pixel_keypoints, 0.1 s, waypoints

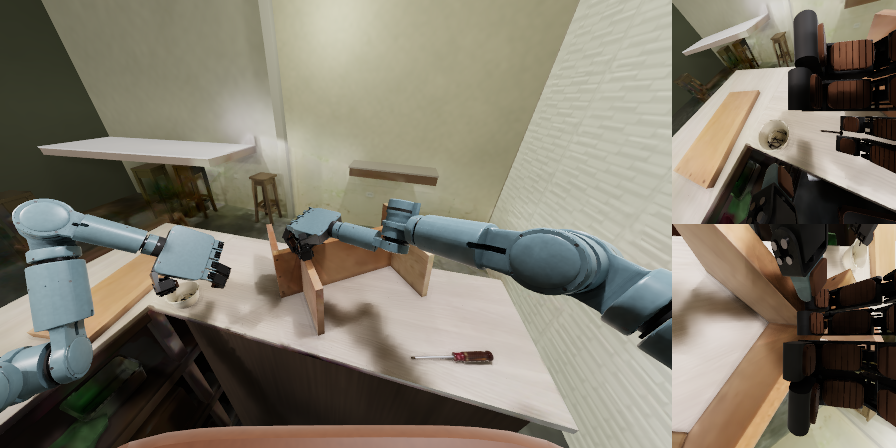R -100 88 617, -1 86 51, 53 44 -73, 0, tips -73 -89 89, -67 -95 101, -41 -92 86, -14 -82 62, 5 -92 53. L -373 145 560, -69 38 62, 68 2 74, 78, tips -76 68 112, -89 155 115, -68 172 112, -12 82 60, 8 92 54. Base. Camera 561, 0 -86 -50

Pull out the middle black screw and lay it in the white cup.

R461491500464543499467548499t500501502i500500500m500500500r500500499l500500499 L363558520368577504328589509t500499500i501499500m501499500r500500501l500500499 B500500500
